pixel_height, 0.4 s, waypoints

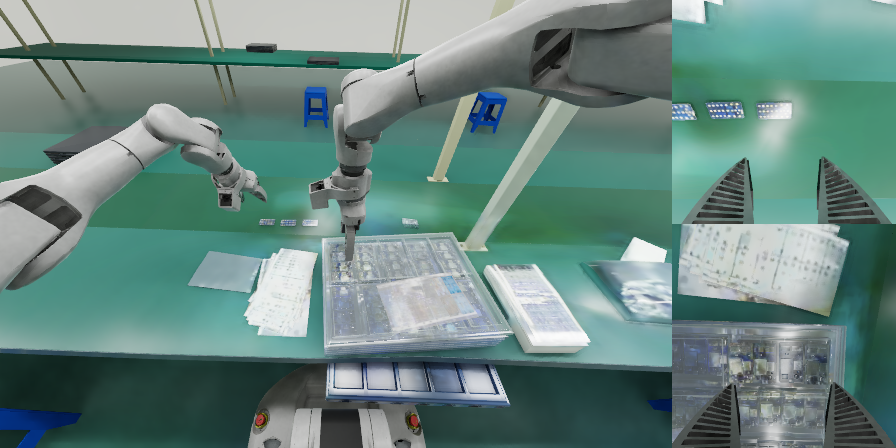R 40 501 442, 0 100 0, -10 0 100, 95. L -279 511 650, 0 85 53, -100 0 1, 71. Base. Camera 651, 1 69 72, 100 -2 0

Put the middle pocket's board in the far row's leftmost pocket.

R349239170501500500505 L254199140500500500501 B500500500
